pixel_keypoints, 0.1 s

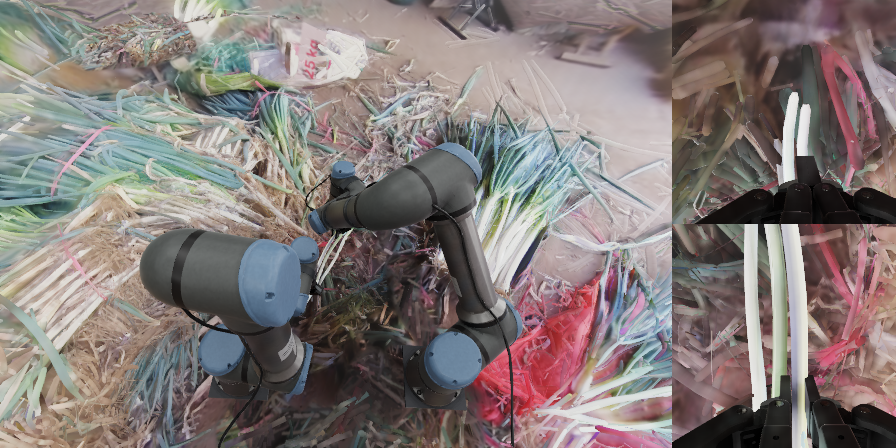R -3 39 1343, -9 70 71, -87 -40 28, 11. L -105 222 1161, -8 52 85, -89 -42 17, 1. Camera 1244, -1 -55 -83

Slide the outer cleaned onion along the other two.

R502481498501517499497514497 L469579500467599499470601501
